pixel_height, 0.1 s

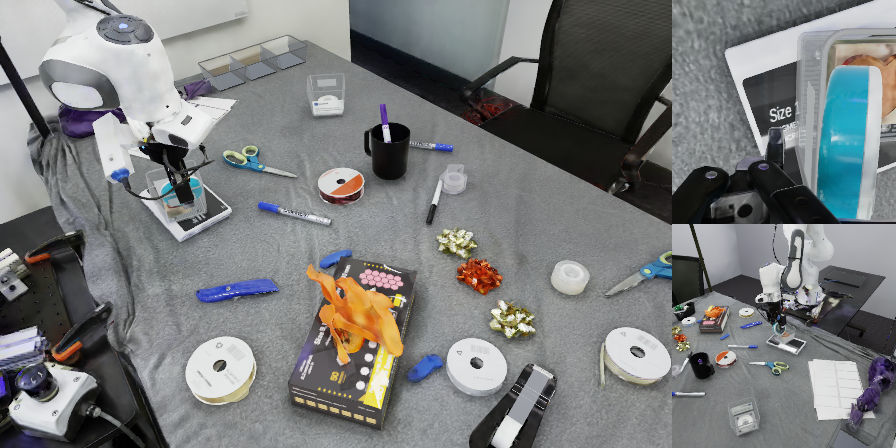R -327 545 704, -9 98 20, -39 -22 90, 62. Camera 624, -4 68 74, 100 6 0

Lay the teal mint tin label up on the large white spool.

R177177115509499504502
